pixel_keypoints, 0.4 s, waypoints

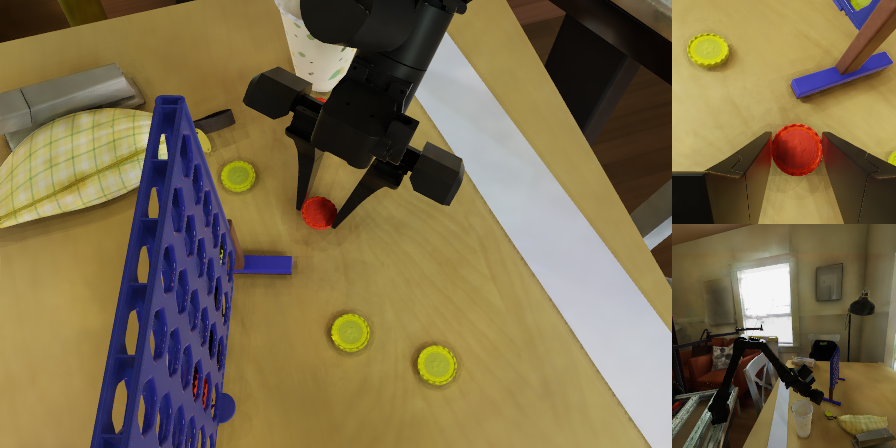R -11 -15 570, -40 82 41, -89 -46 5, 29. Camera 532, 0 -46 -89

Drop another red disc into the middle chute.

R570300502518501482474462475
